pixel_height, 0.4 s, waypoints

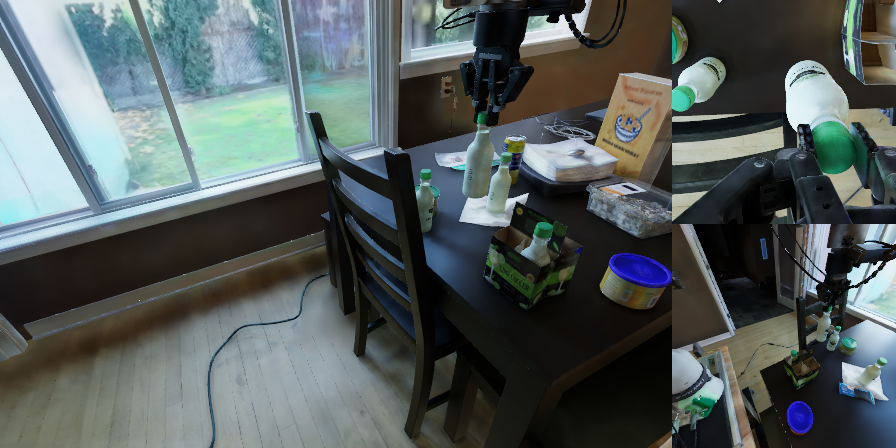R 256 177 595, 1 100 0, 38 -1 -92, 26. Camera 494, -4 54 84, 100 8 0

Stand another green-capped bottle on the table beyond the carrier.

R451160214500500502488
